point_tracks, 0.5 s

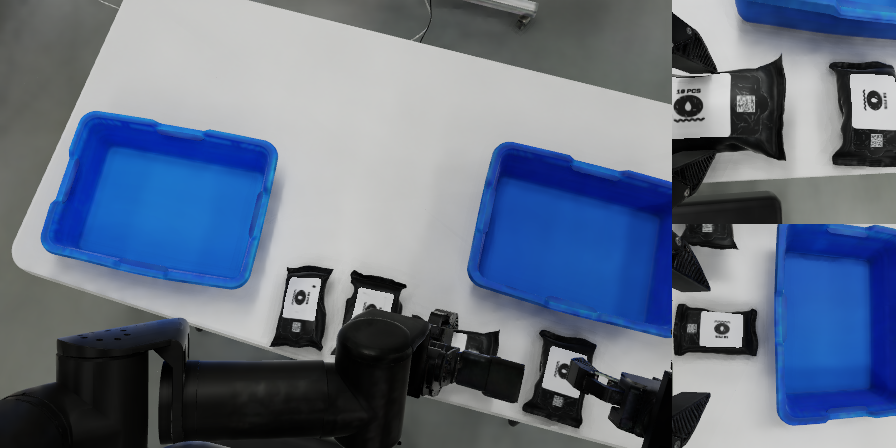R 348 190 821, 9 -3 100, 96 25 -8, 86. L 157 185 957, 33 15 93, -25 97 -7, 68. Camera 1013, 0 -30 -95
0: (651.1, 405.6, 0.701)
1: (572.2, 364.5, 0.825)
2: (656.5, 387.5, 0.816)
10: (426.8, 353.4, 0.846)
11: (436.4, 380.4, 0.954)
12: (450.6, 321.3, 0.960)

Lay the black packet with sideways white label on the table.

0: (651.1, 405.6, 0.701)
1: (572.0, 364.5, 0.825)
2: (656.6, 387.5, 0.816)
10: (426.5, 355.5, 0.864)
11: (439.6, 368.5, 0.974)
12: (447.2, 337.2, 0.977)
